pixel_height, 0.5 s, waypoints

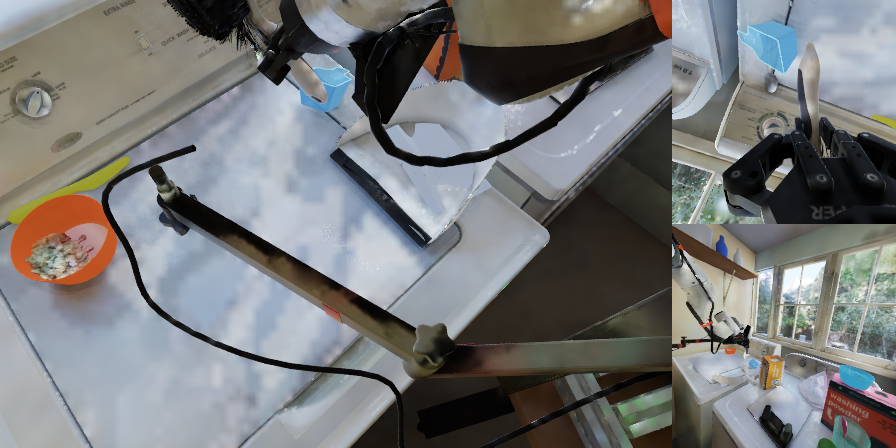R -67 363 424, -42 75 50, -52 25 -82, 23. Camera 533, 0 89 46, 100 0 0

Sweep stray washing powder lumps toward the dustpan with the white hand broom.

R295050168514523507477
